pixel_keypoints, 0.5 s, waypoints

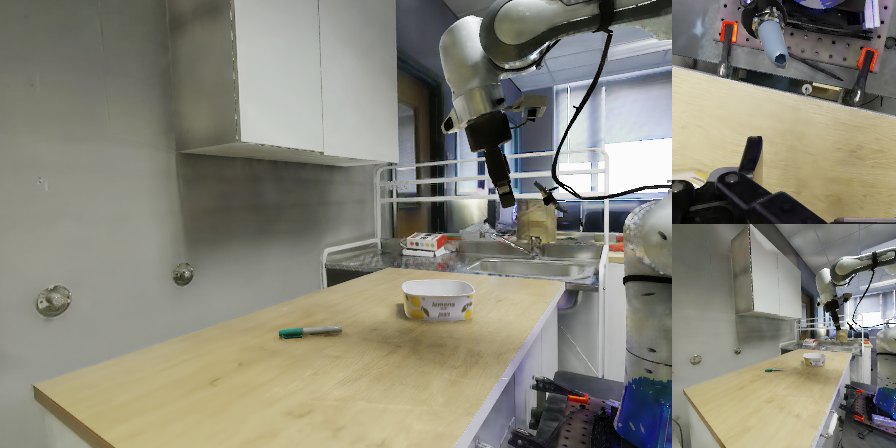R 323 -34 722, 28 96 -1, -42 11 -90, 88. Camera 295, -4 -100 -6

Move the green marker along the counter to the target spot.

R627397522643486500642490553
